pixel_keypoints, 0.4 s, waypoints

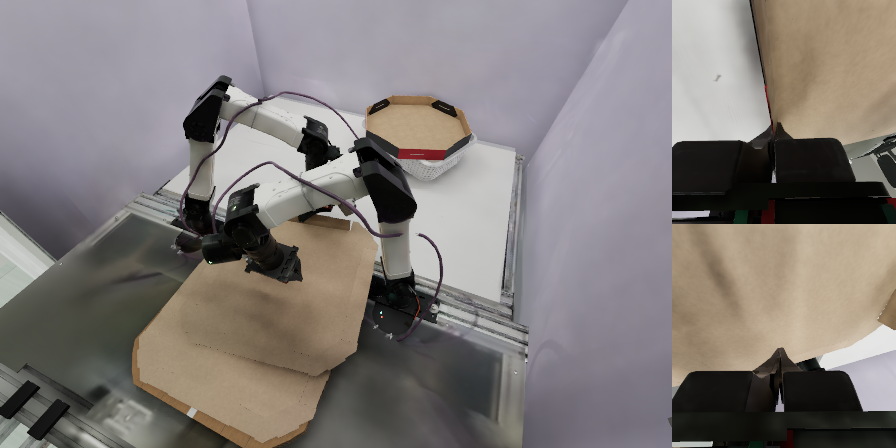R -92 122 738, 12 47 88, 37 -84 40, 0. L -90 -15 914, -4 82 57, -25 54 -80, 1. Camera 735, 0 -67 -74

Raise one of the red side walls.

R446543514455584507462565514 L475421517473475533475471524
